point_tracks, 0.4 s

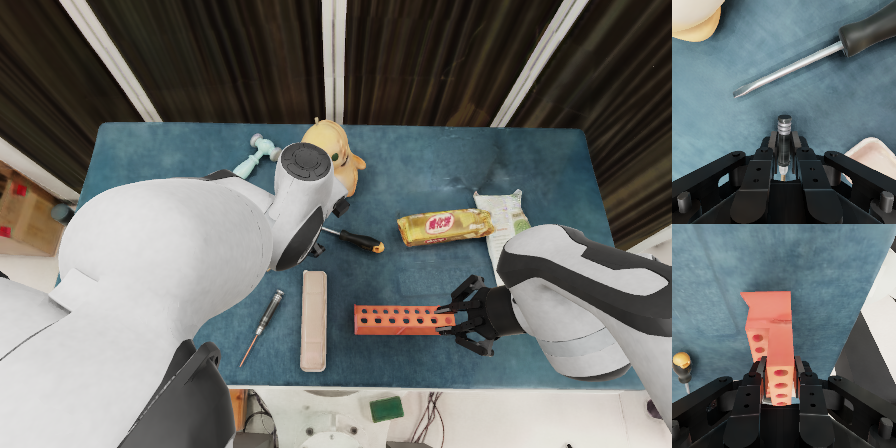R 194 170 722, -58 31 75, -1 92 -39, 22. L -81 40 855, -12 39 91, 69 70 -20, 11. Camera 831, 0 -39 -92
0: (506.8, 310.1, 0.631)
1: (445.0, 308.8, 0.730)
2: (447.3, 332.6, 0.714)
10: (299.9, 220.7, 0.746)
11: (302.4, 248.5, 0.852)
12: (292.6, 238.0, 0.859)

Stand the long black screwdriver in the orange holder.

0: (506.8, 310.2, 0.631)
1: (445.6, 314.9, 0.726)
2: (446.7, 326.5, 0.718)
10: (299.2, 223.9, 0.700)
11: (306.2, 246.8, 0.812)
12: (301.1, 238.6, 0.817)
